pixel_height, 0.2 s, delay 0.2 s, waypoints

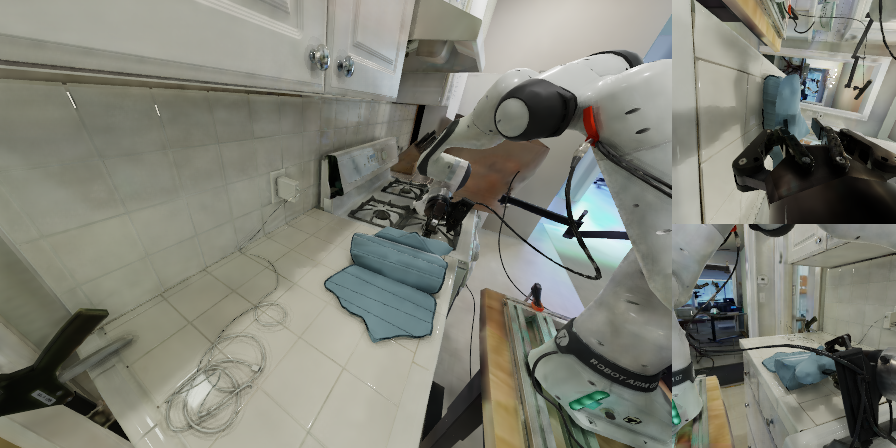R 322 353 574, -45 25 -86, 0 -96 -28, 47. Camera 455, 4 51 86, 100 -7 0

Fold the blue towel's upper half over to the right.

R429234105500500500503
